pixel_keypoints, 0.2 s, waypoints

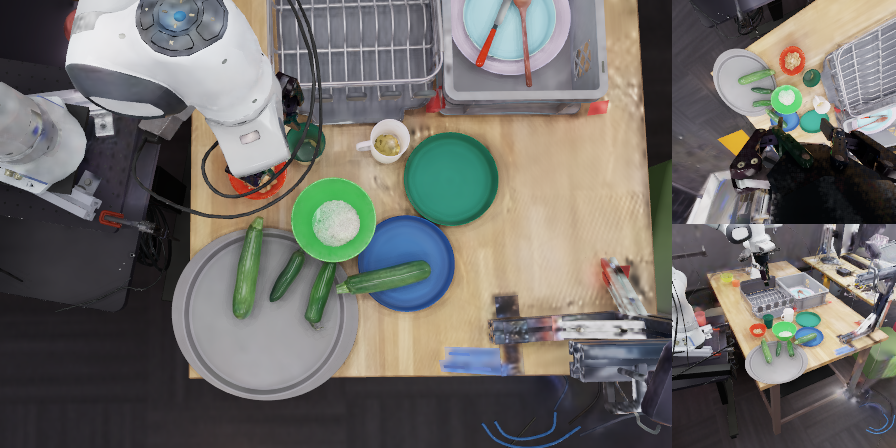R -77 -102 819, 15 19 97, 46 -88 11, 69. Camera 1176, 0 -10 -100

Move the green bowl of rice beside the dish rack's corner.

R486370585473446572506388575
